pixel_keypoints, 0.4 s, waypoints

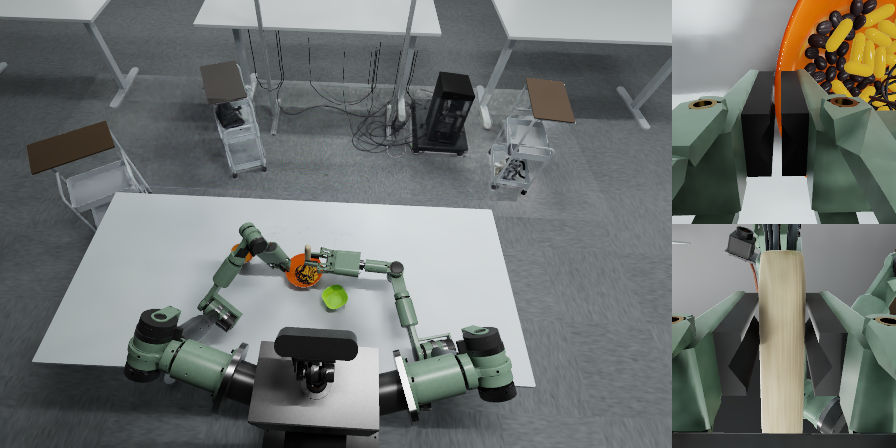R -103 134 1347, -99 -10 9, -13 83 -55, 21. L -210 185 1470, 27 50 82, 96 -11 -25, 3. Camera 1391, 2 -55 -83

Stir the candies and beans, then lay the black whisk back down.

R495557501465549498463556506 L438548500451566501448566499
